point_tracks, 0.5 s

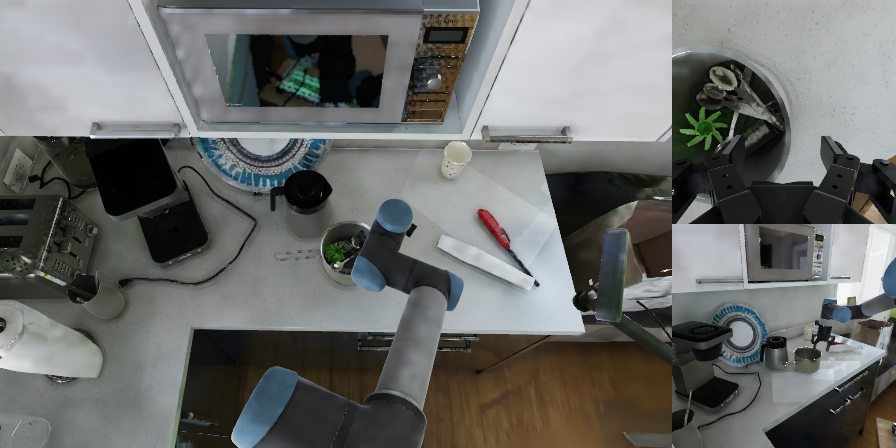R 105 99 1173, -7 41 91, 79 58 -20, 67. Camera 1220, 0 -46 -89
0: (382.0, 244.0, 1.064)
1: (361.6, 250.9, 1.182)
2: (387.4, 269.7, 1.165)

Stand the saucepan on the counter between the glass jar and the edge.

0: (381.0, 249.0, 1.095)
1: (365.4, 258.3, 1.210)
2: (382.2, 270.6, 1.199)
